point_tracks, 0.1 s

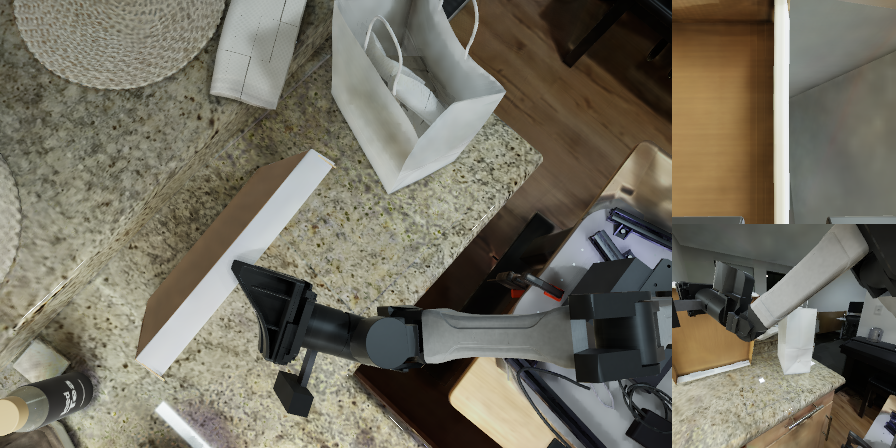R -112 51 668, -91 -31 -28, 29 3 -96, 7. Camera 1066, 0 -13 -99
0: (333.1, 294.8, 0.702)
1: (240.1, 265.8, 0.681)
2: (243.0, 268.2, 0.655)

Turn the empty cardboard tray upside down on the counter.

0: (334.0, 288.6, 0.717)
1: (242.5, 263.4, 0.691)
2: (244.8, 265.6, 0.672)
